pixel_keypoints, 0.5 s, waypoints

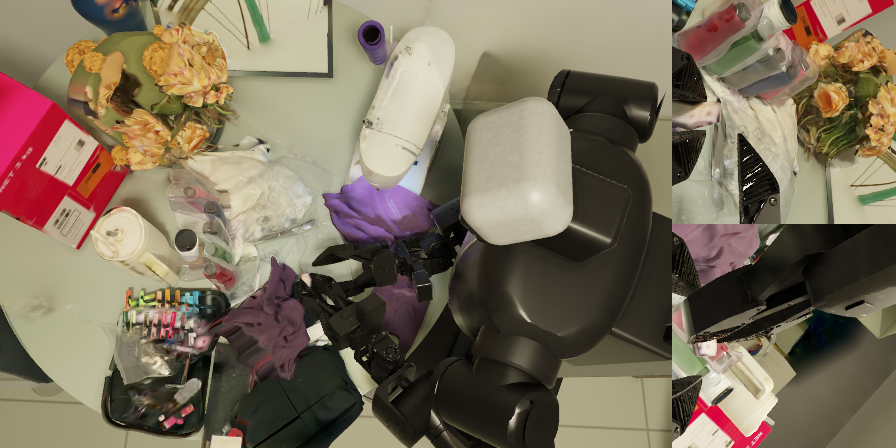R -38 110 1116, -98 20 -6, -15 -86 -50, 61. L -58 118 1113, -60 -58 55, 80 -40 46, 21. Camera 1258, 0 -28 -96

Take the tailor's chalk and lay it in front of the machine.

R526565501473607502467557499 L507643500477580497467589502
